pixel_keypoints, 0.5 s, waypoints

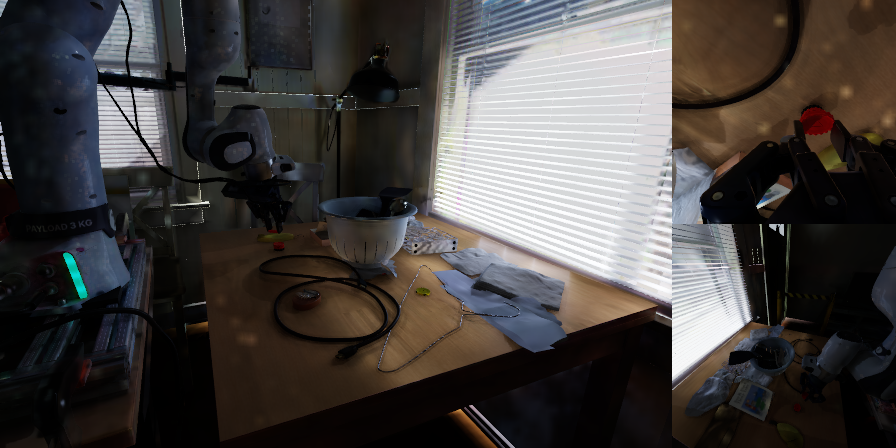R -178 11 1011, 9 83 54, -93 -13 36, 31. Camera 373, 1 -96 -28

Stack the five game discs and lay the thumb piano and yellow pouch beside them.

R429474535445518553439517543
